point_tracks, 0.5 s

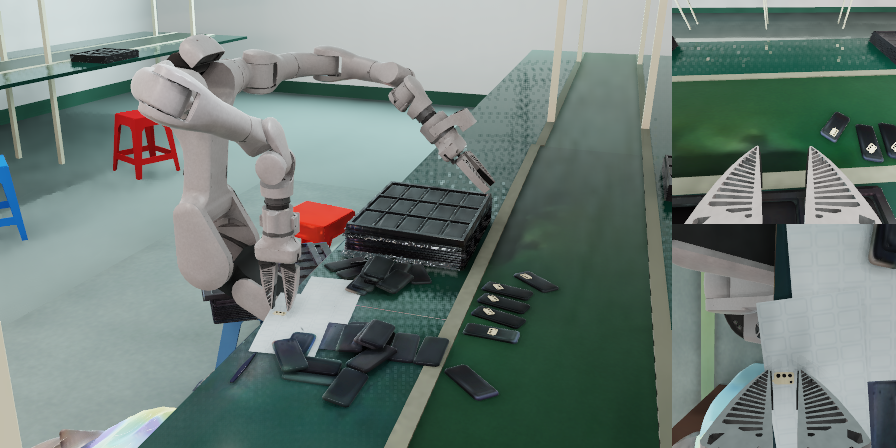R -129 184 1745, 0 94 34, 96 9 -27, 33. L 417 -112 2071, 65 76 -2, -39 32 -86, 60. Camera 799, 0 -94 -34
0: (279.3, 255.4, 1.704)
1: (270.2, 301.7, 1.752)
2: (291.6, 304.4, 1.738)
10: (458.0, 151.0, 2.073)
11: (483.3, 187.7, 2.036)
12: (489.6, 179.9, 2.105)

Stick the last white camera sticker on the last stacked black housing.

0: (279.0, 259.0, 1.706)
1: (269.6, 305.2, 1.754)
2: (291.5, 308.0, 1.740)
10: (458.0, 151.0, 2.073)
11: (483.3, 187.7, 2.036)
12: (489.7, 179.8, 2.105)
